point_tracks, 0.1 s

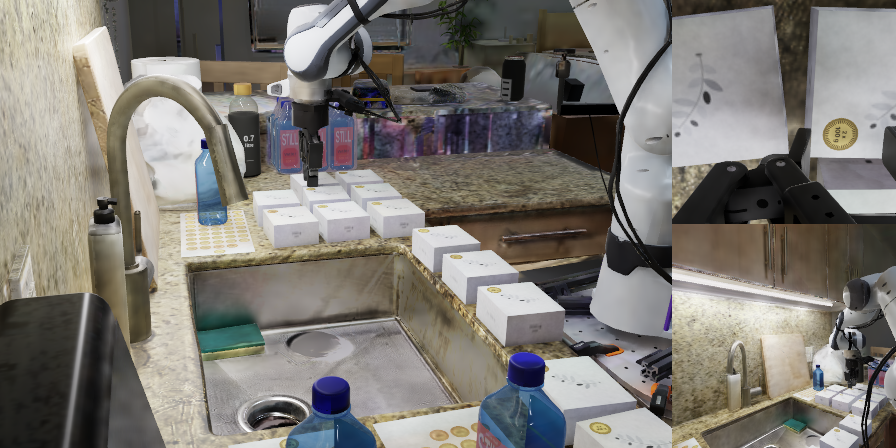R -52 -92 1502, 0 95 31, 21 30 -93, 40. Camera 459, 0 -95 -32
0: (310.4, 121.7, 1.464)
1: (308.5, 175.9, 1.529)
2: (313.6, 183.1, 1.474)

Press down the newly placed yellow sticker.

0: (309.8, 118.0, 1.464)
1: (308.3, 172.8, 1.526)
2: (312.7, 178.9, 1.479)
